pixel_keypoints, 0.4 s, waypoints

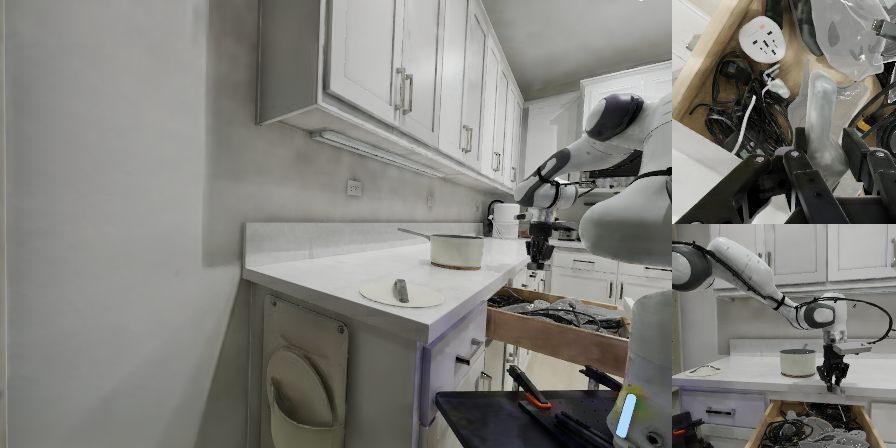R 780 161 1046, -4 100 5, -12 5 -99, 30. Camera 192, 4 -100 -4

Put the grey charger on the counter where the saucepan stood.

R680491411678541396680542423
